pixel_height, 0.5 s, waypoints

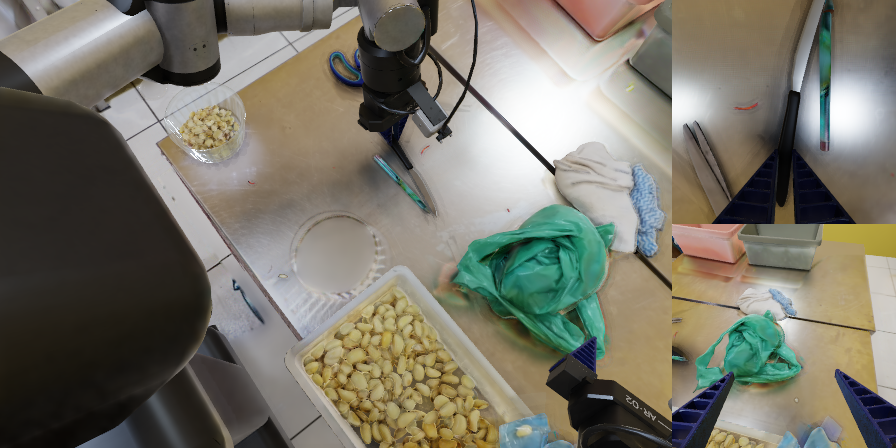R 322 529 18, 51 57 64, 79 -1 -62, 103. L 112 768 427, 17 96 -22, -78 -1 -62, 16. Camera 785, 1 94 33, 100 -1 0

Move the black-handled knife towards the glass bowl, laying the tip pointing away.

L381138052500477500484
